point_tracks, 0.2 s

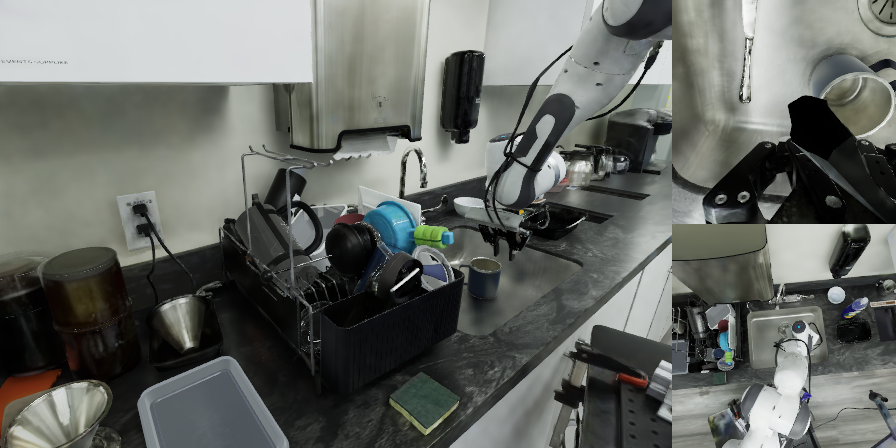R 481 86 1026, 22 87 45, -67 -20 71, 40. Camera 446, -1 -94 -35
0: (504.0, 217.5, 0.972)
1: (514.9, 257.0, 1.005)
2: (494.0, 251.5, 1.047)

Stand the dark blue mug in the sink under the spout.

0: (500.6, 222.9, 0.972)
1: (509.9, 262.8, 1.005)
2: (490.0, 255.7, 1.050)
